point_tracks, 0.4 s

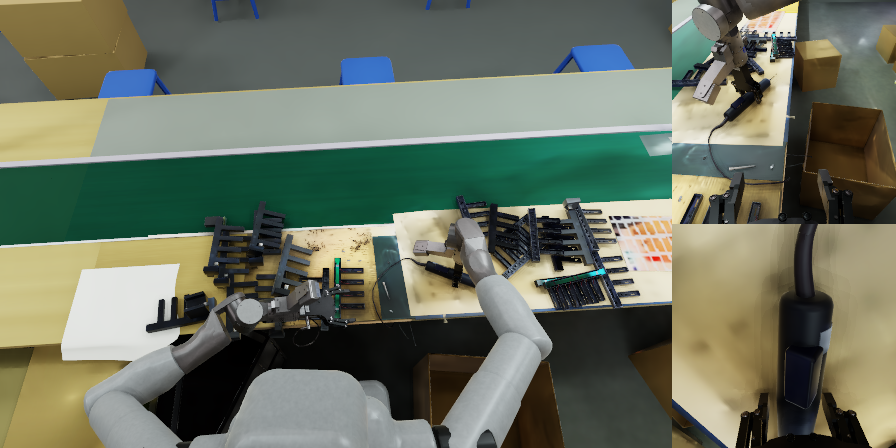R 398 172 1251, 20 54 82, 37 -82 45, 52. L 31 214 999, 93 3 38, 17 87 -47, 70. Camera 1203, -2 -48 -87
0: (460.2, 259.7, 1.153)
1: (455.3, 286.4, 1.235)
2: (460.3, 267.2, 1.267)
10: (303.8, 308.7, 0.954)
11: (350.9, 323.1, 0.978)
12: (344.7, 289.9, 1.020)

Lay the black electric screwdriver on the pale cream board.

0: (461.0, 255.6, 1.130)
1: (455.6, 284.7, 1.210)
2: (461.4, 262.5, 1.247)
10: (303.7, 308.8, 0.954)
11: (350.9, 323.2, 0.978)
12: (344.6, 289.8, 1.020)
